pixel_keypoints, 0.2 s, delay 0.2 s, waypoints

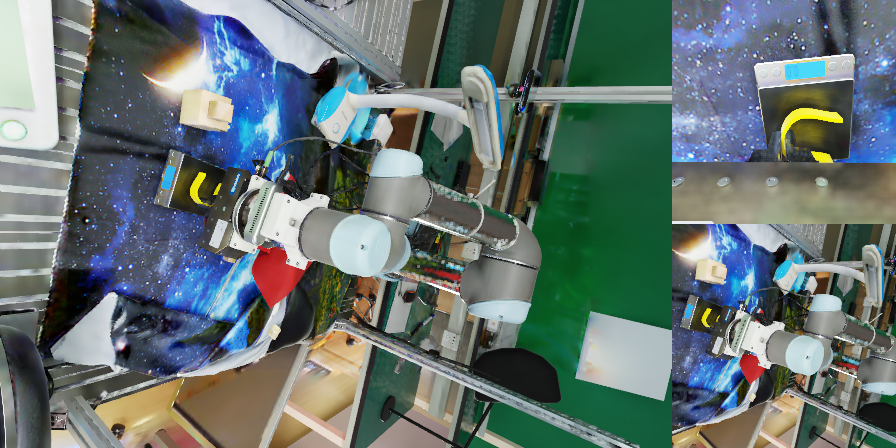R -245 -38 685, -79 -19 58, 32 -94 13, 2. Camera 650, 79 19 -58

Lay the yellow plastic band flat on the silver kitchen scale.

R404484514362473513366461512
